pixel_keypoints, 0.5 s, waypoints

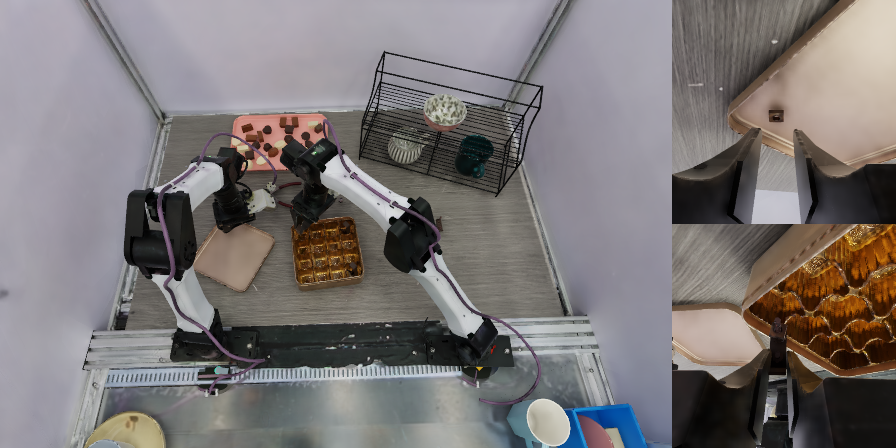R -87 4 943, -15 49 86, 77 60 -21, 14. L -299 1 1018, 0 46 89, 29 85 -44, 27. Camera 939, -1 -45 -89

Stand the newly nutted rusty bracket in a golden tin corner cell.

R468470531463505524469512527 L382472515396517512392492515
